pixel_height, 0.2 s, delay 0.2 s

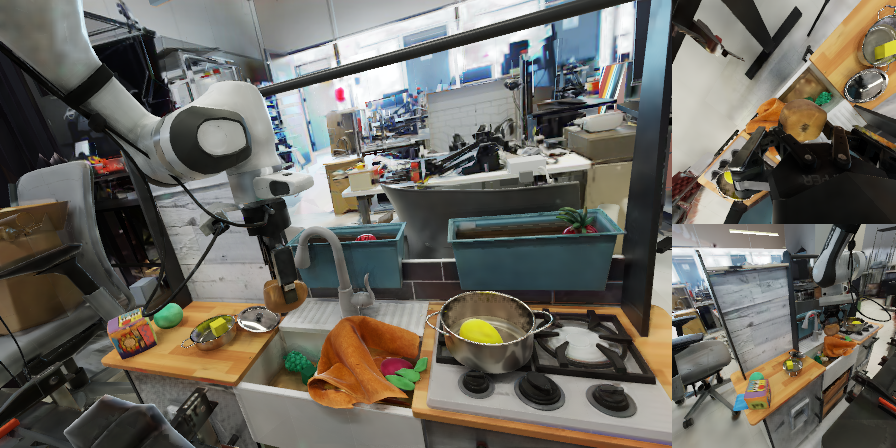R -147 275 510, 0 100 -9, -41 8 91, 68. Camera 537, -6 31 95, 98 20 0

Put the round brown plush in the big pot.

R316284275501481498460
